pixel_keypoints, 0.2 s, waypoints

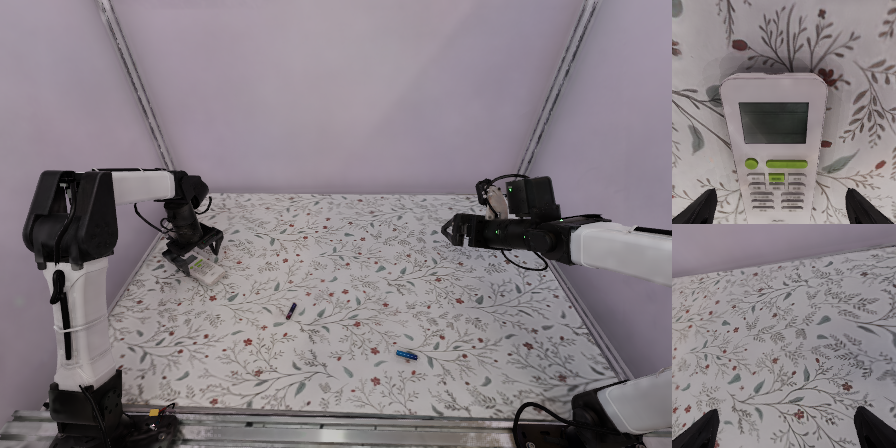R 289 17 727, -32 -1 95, 94 9 32, 91. L -358 100 850, 2 77 63, 55 -54 64, 87. Camera 653, -2 -76 -65

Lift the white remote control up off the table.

R670514500 L353514509381548505351581512
